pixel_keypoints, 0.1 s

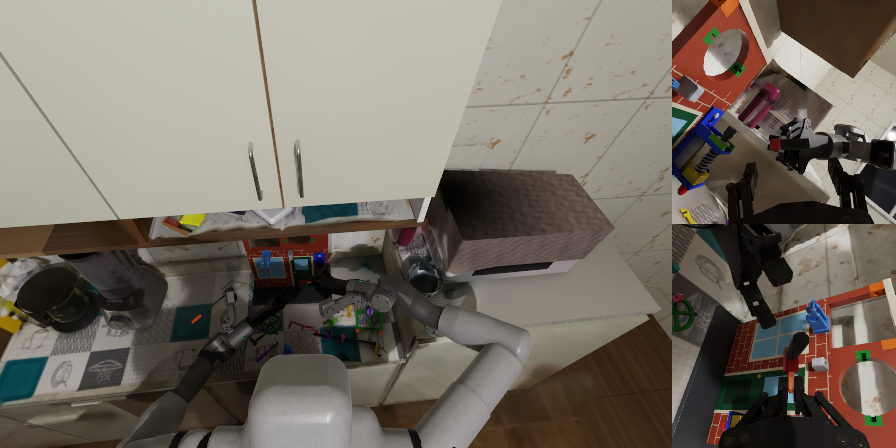R -81 183 1102, -87 -9 48, -10 -93 -36, 6. L -152 220 1075, 78 -63 5, 17 13 -98, 71. Camera 1231, 2 -63 -77

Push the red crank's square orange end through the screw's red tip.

R508596501475589499474582502 L423641500454612496453597504
